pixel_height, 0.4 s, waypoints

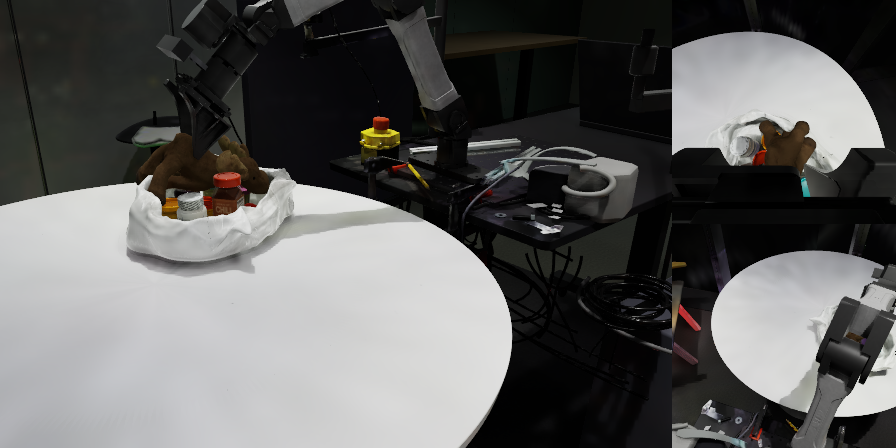R -242 276 1029, -60 72 -35, -49 1 87, 60. Camera 414, 0 37 93, 100 0 0

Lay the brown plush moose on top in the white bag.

R228099217500499499514
